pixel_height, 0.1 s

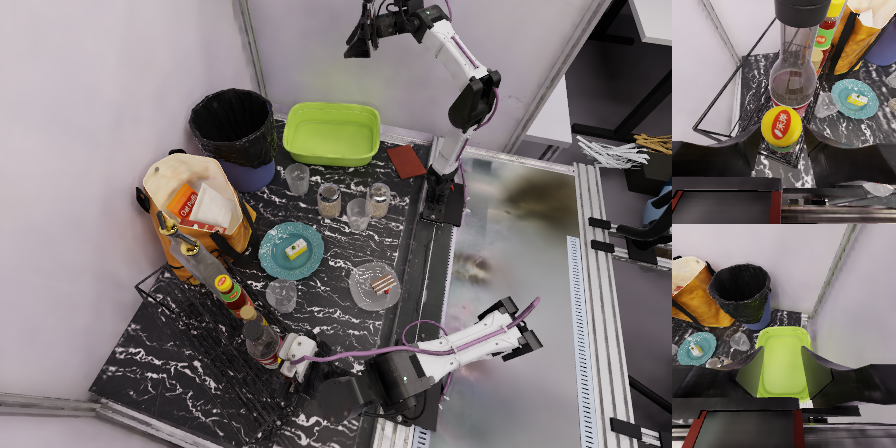R 36 568 952, -96 26 10, 11 1 99, 59. L -100 706 104, -86 34 39, 41 0 91, 67. Camera 972, 0 86 52, 100 0 0

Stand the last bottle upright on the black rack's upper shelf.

R349046404500500500498 L288364261501499497503
